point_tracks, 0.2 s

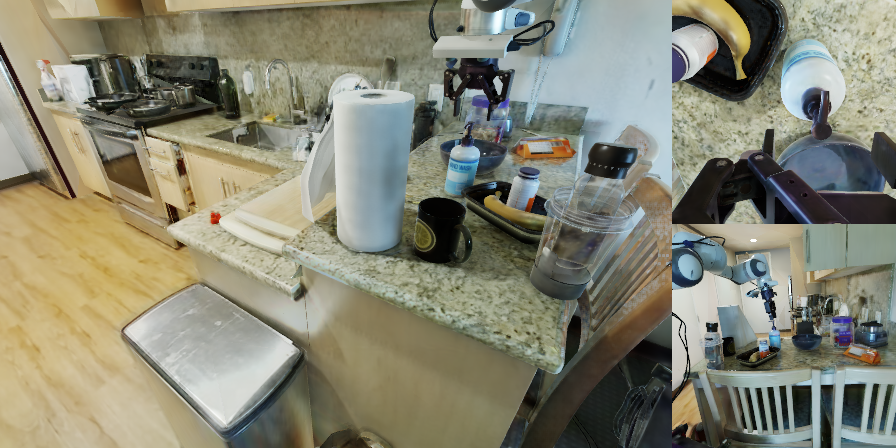R 317 -251 752, 14 78 60, -76 -31 57, 72. Camera 381, -2 -85 -52
0: (479.6, 59.1, 0.680)
1: (493.5, 118.0, 0.726)
2: (453.6, 113.3, 0.779)

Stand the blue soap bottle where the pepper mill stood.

0: (477.3, 75.6, 0.693)
1: (490.4, 132.5, 0.741)
2: (451.8, 126.3, 0.793)
